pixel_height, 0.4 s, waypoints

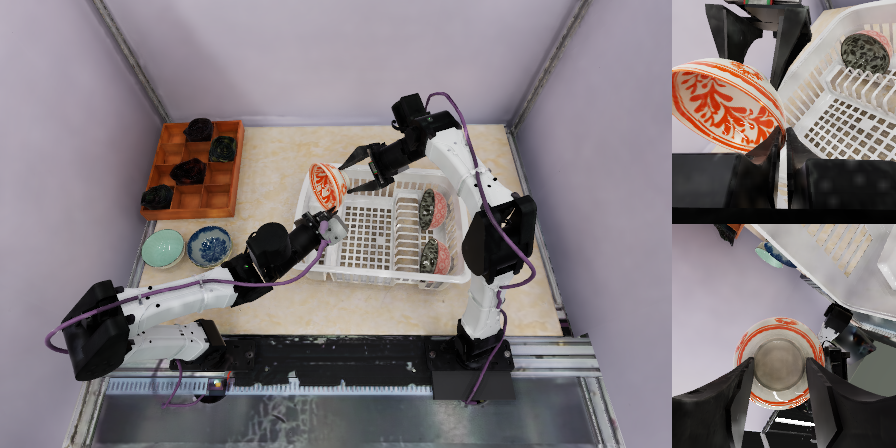R 7 682 495, -79 61 -3, 39 48 -78, 49. L -25 698 420, 69 4 72, 60 53 -60, 5. Camera 947, -2 87 48, 100 3 0

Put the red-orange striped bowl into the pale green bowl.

R348179265501500499517 L333210250500499499495
